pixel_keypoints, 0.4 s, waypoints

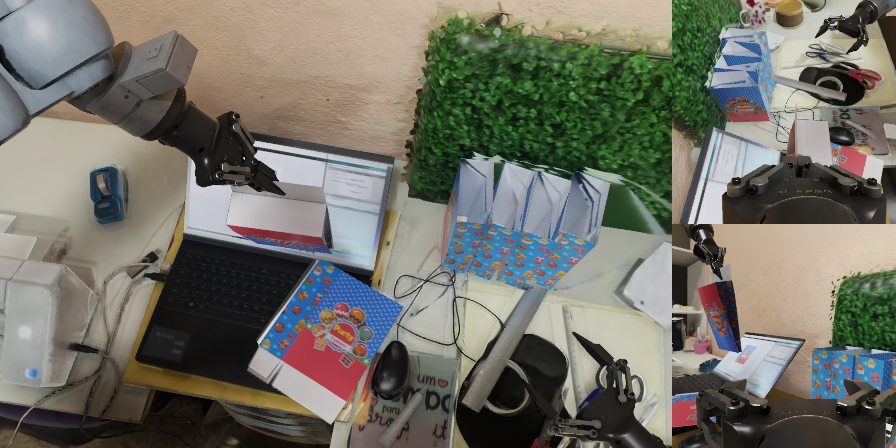R 296 184 757, -62 -69 38, 78 -56 28, 103. L -70 -42 677, 60 41 68, -16 90 -40, 2. Camera 930, 0 -49 -87

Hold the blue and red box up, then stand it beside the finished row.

R733723566643695513689593508 L476371506529476491535459487
